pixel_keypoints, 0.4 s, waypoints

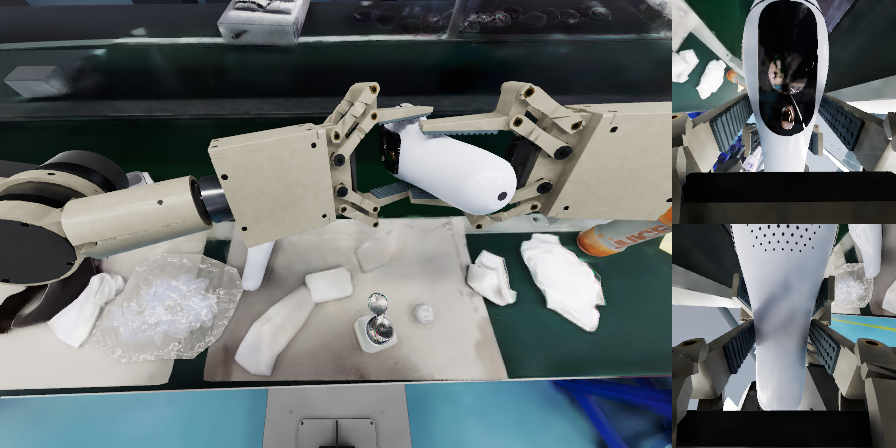R 79 -53 201, -99 -3 13, 5 82 57, 53. L 82 -73 231, 92 -28 26, -10 -84 -54, 66. Base. Head 0 63. Camera 527, 0 -45 -89

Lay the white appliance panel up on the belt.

R697452662593363534567470499 L456409372572369572560433466 B500500500 E500500
